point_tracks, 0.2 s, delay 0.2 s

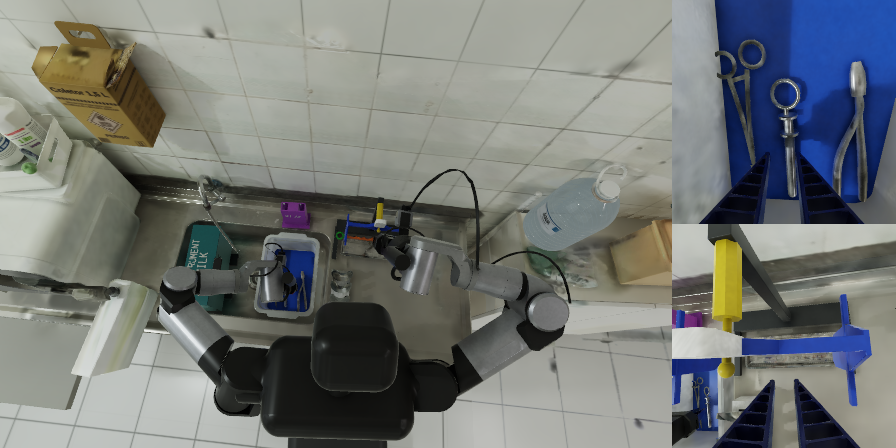R 155 53 1016, -11 -19 98, 97 18 15, 19. L -201 247 1276, -1 23 97, 100 4 0, 25. Camera 1326, 1 -37 -93
0: (398.5, 252.1, 0.899)
1: (380.8, 240.3, 1.013)
2: (393.0, 242.5, 1.019)
10: (278.7, 287.3, 1.160)
11: (289.4, 289.0, 1.276)
12: (277.6, 288.5, 1.276)

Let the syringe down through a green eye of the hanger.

0: (398.5, 252.1, 0.899)
1: (381.1, 240.3, 1.013)
2: (392.9, 242.4, 1.018)
10: (278.7, 287.4, 1.160)
11: (289.9, 288.9, 1.276)
12: (277.9, 288.3, 1.277)
